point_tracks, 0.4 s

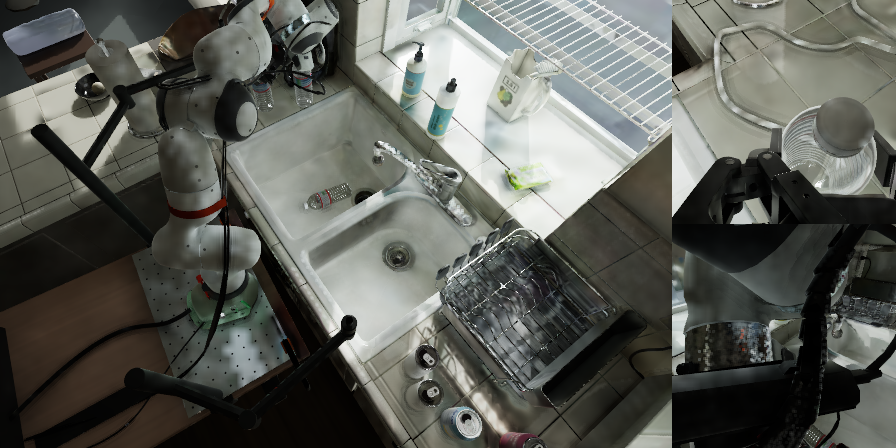R -260 -491 1228, -72 29 63, 5 -88 46, 62. Camera 1013, 0 -47 -88
0: (280.0, 54.5, 1.153)
1: (255.4, 84.2, 1.209)
2: (259.1, 66.9, 1.247)

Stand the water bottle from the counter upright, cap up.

0: (280.5, 59.3, 1.167)
1: (256.1, 88.4, 1.224)
2: (259.9, 71.1, 1.261)
